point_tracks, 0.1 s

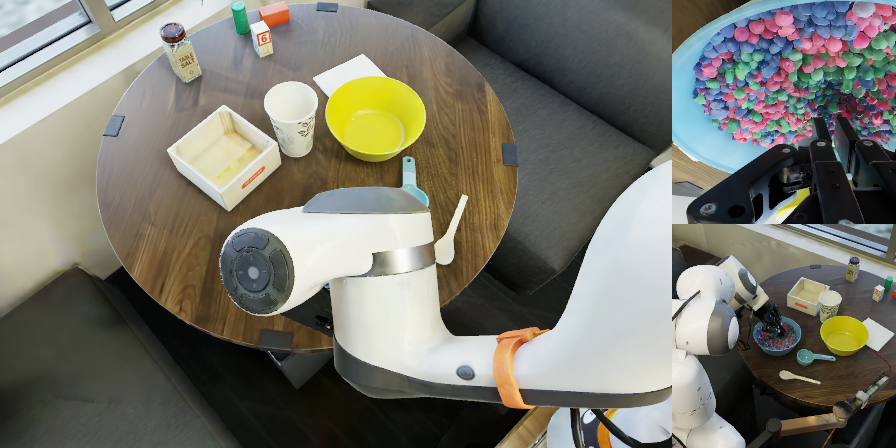R 15 8 676, 23 -8 97, -91 -37 18, 11. Camera 666, 0 -46 -89
0: (326.1, 237.4, 0.559)
1: (355.2, 233.0, 0.673)
2: (336.4, 225.2, 0.679)

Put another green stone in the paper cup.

0: (323.5, 235.2, 0.561)
1: (353.5, 231.6, 0.674)
2: (334.1, 223.6, 0.680)
